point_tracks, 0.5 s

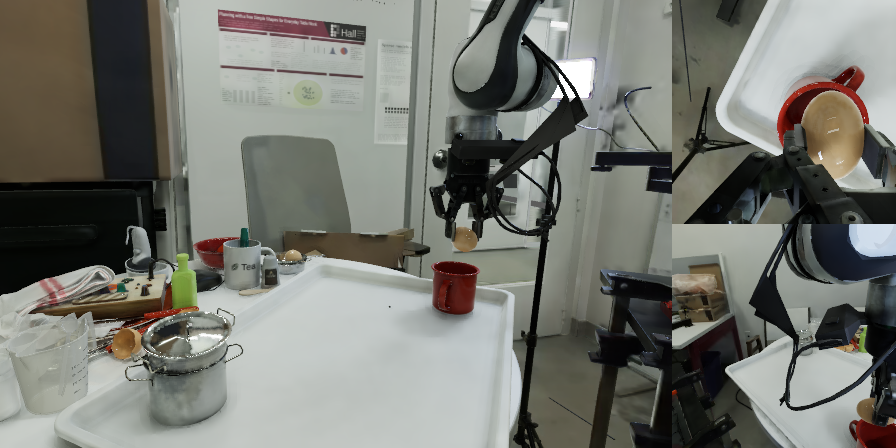R 239 22 761, -1 99 16, -100 0 -9, 43. Camera 323, 1 -98 -20
0: (467.5, 171.4, 0.742)
1: (479.4, 235.7, 0.764)
2: (447.0, 235.7, 0.759)

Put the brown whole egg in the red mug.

0: (461.0, 178.7, 0.760)
1: (462.2, 240.8, 0.784)
2: (450.9, 241.0, 0.782)
